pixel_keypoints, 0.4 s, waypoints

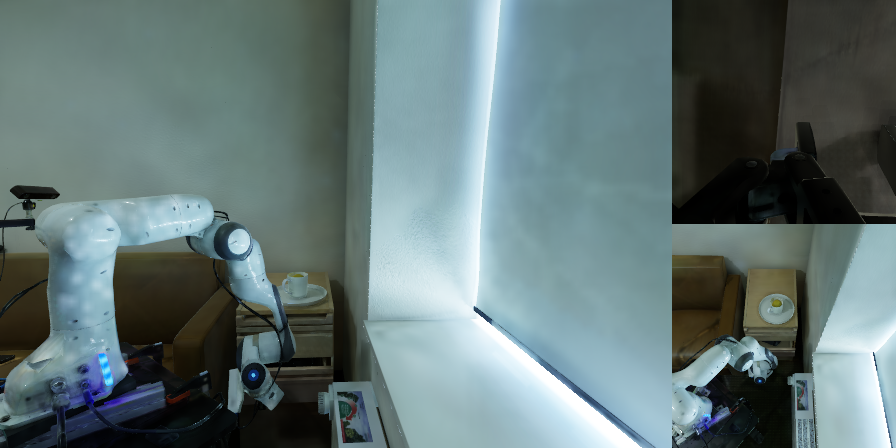R -269 627 1240, -9 55 83, -10 -83 54, 40. Camera 844, -1 -99 -13

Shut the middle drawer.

R430730557433745559434725552
